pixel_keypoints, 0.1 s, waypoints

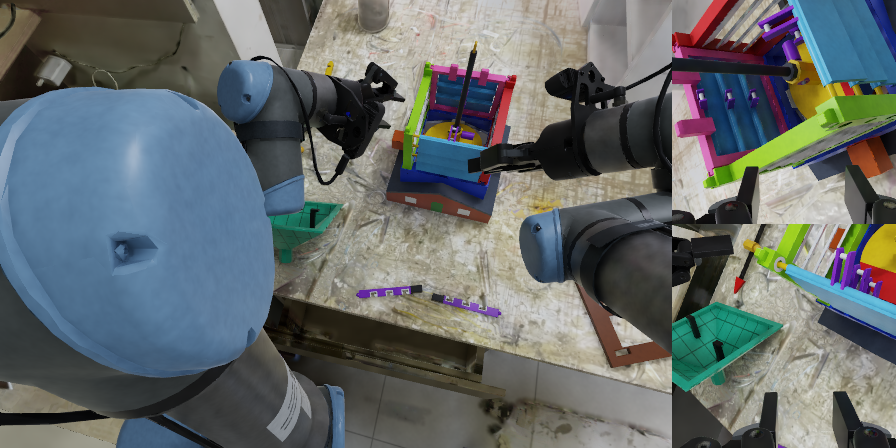R 225 -89 675, -53 4 85, 85 -2 53, 30. L 94 -195 759, 69 -10 72, -41 76 50, 46. Camera 885, -13 -40 -91

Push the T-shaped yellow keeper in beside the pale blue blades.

R714393503631413503650416500 L499308518535348520555295517
